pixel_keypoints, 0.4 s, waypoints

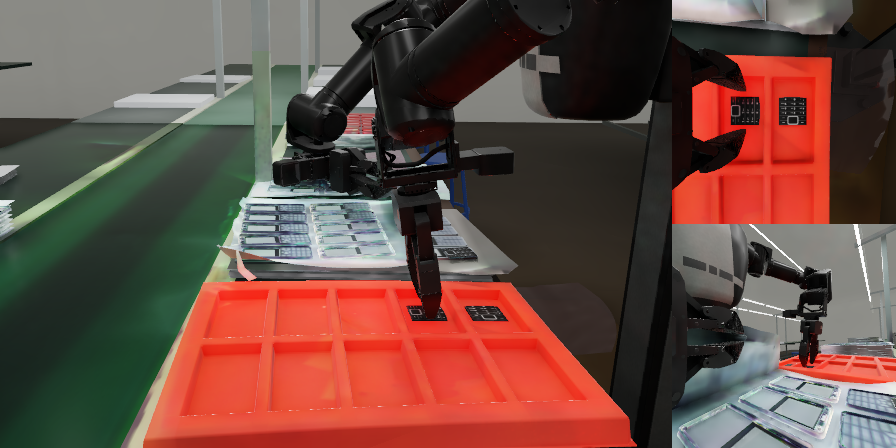R 98 -72 1169, 54 23 -81, 3 96 29, 11. L 125 111 917, 14 94 30, 5 29 -95, 60. Camera 397, 1 -96 -29

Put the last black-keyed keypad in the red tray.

R517422500555430501555448499 L583472492598615490586580495
